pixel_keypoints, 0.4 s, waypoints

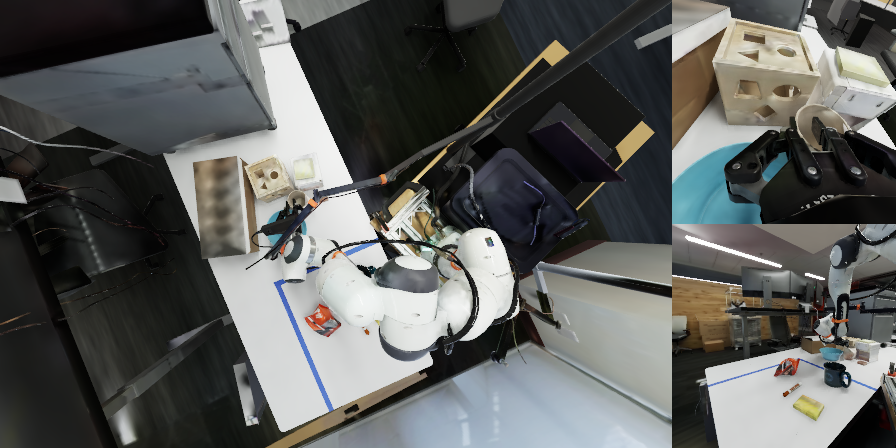R -189 -88 981, -15 -82 56, 94 -29 -18, 28. Camera 1081, 0 -4 -100

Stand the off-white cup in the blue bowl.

R455502508449470505458465507
